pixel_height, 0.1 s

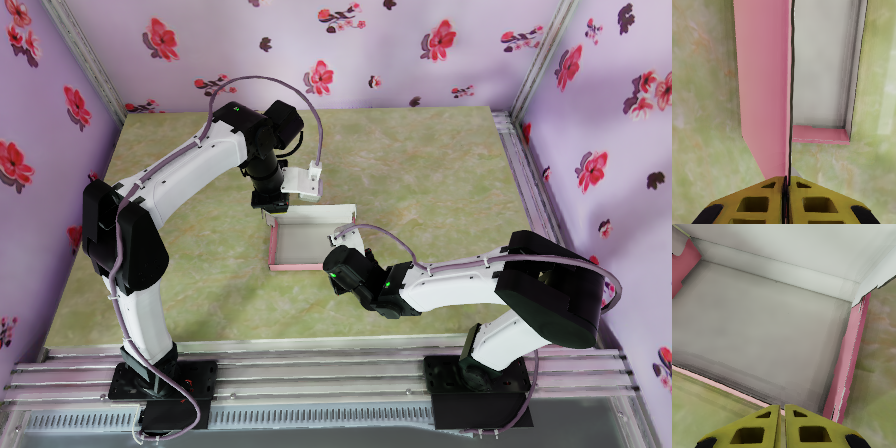R 7 780 415, -30 63 72, 92 0 39, 0. L -119 683 488, 12 99 7, 1 7 -100, 1. Camera 848, -1 84 54, 100 1 0

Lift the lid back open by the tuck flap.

L279204172505498500499
